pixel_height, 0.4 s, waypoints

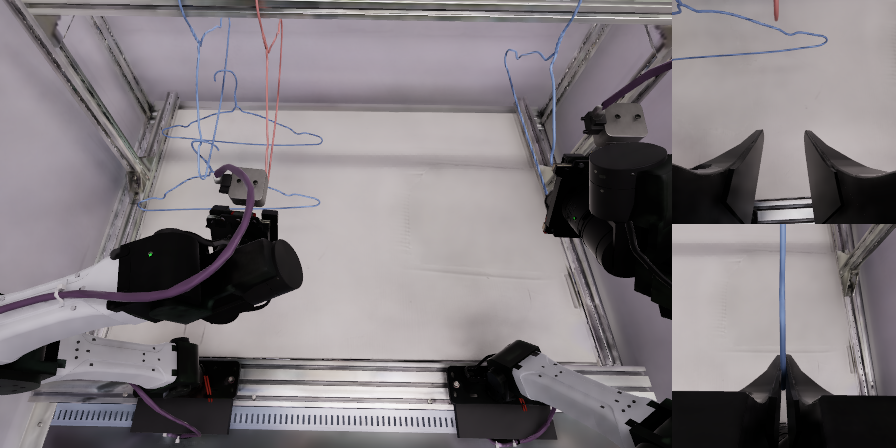R 306 465 307, 12 50 86, 99 -8 -9, 4. L -121 549 286, 7 50 86, 100 2 -9, 35. Camera 853, 0 87 49, 100 0 0

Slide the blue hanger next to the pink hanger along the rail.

R564187398501489503496 L258238304500500500501
